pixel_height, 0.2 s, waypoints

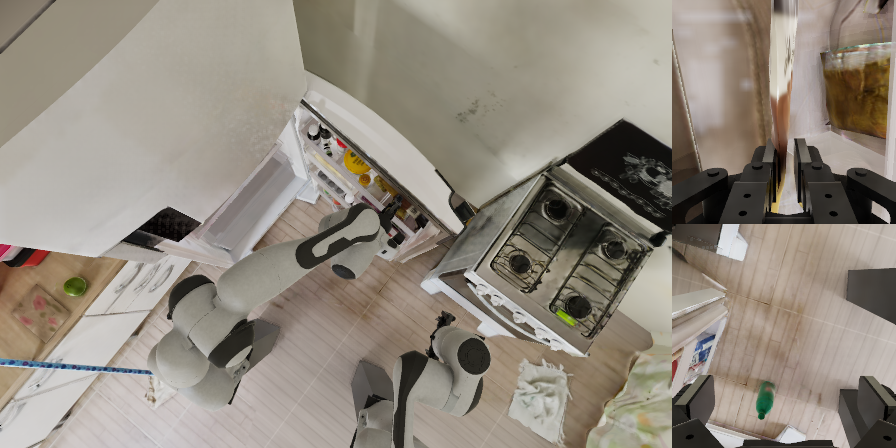R 281 1160 -110, 0 100 3, -36 3 -93, 85. L 189 1194 293, 52 48 71, -38 87 -31, 10. Camera 1475, 0 98 18, 100 0 0

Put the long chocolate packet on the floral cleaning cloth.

L392205294497492491499
